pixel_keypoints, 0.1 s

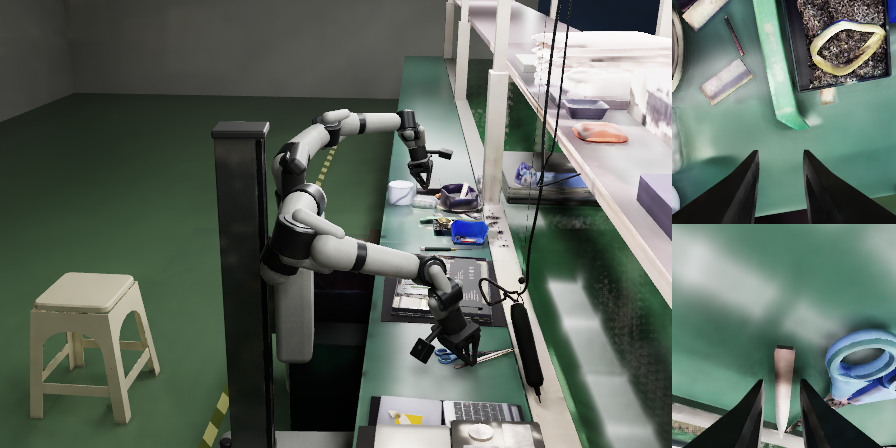R 288 292 1582, 42 83 38, -43 -19 88, 22. L 294 -128 2397, 26 93 27, -28 34 -90, 27. Base. Camera 832, 0 -94 -34

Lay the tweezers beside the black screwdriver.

R612637501635704507629699495 L581390500588446498590438502
